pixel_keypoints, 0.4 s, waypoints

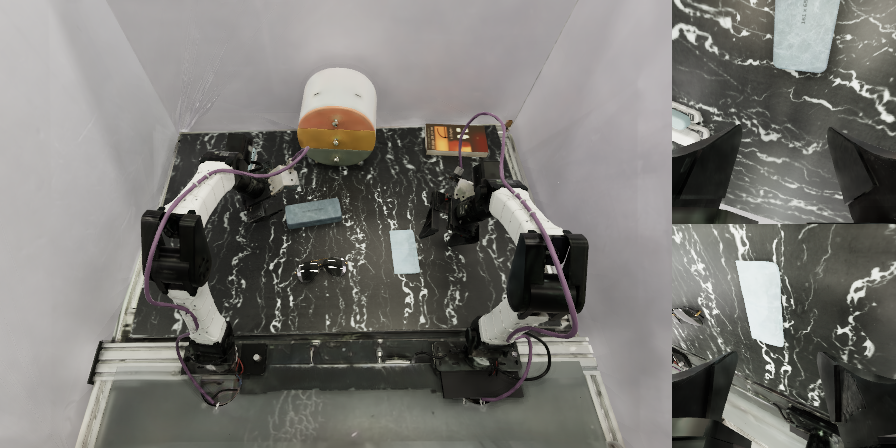R 268 31 973, -42 24 87, 90 24 37, 87. L -197 -56 1020, 40 24 88, 25 90 -36, 89. Camera 948, -2 -51 -86

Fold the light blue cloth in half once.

done
